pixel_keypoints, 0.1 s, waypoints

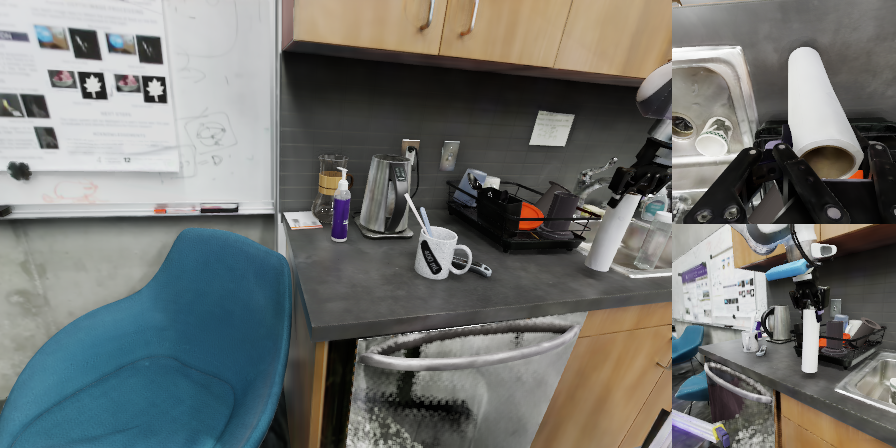R 709 -49 803, -11 80 59, -99 -2 -16, 52. Camera 408, 7 -92 -38

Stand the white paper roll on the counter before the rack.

R816415513789479511778479519
